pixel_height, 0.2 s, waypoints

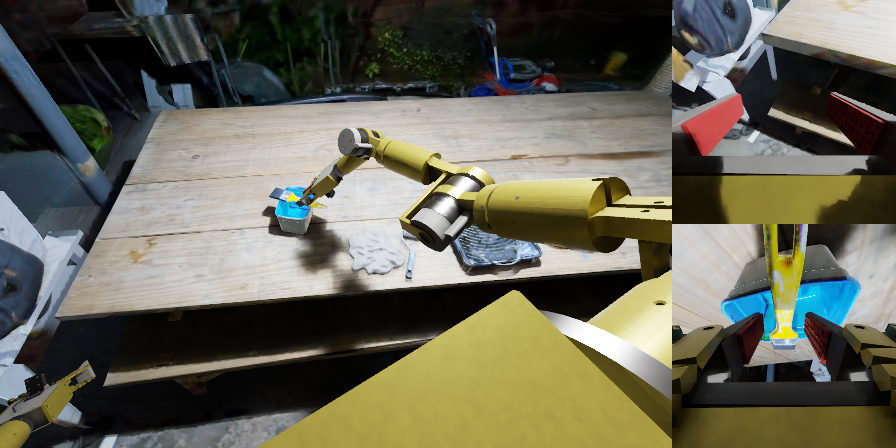R -110 742 747, -58 78 24, -37 0 -93, 45. L -646 807 222, -37 68 63, 87 3 48, 83. Base. Head -30 48. Camera 859, 0 76 65, 100 0 0

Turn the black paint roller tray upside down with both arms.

R302197121499500501502 L065374053500500500500 B500500500 E501500
